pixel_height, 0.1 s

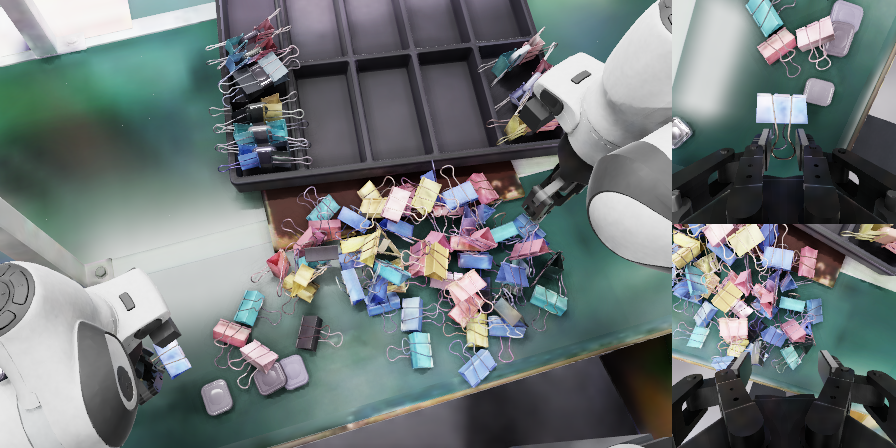R 277 681 309, 0 100 0, 81 0 58, 60. L -248 792 121, 8 100 0, 59 -5 -80, 22. Camera 936, 0 93 37, 100 0 0

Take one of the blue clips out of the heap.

R557198255500500500499 L147369147501501500478
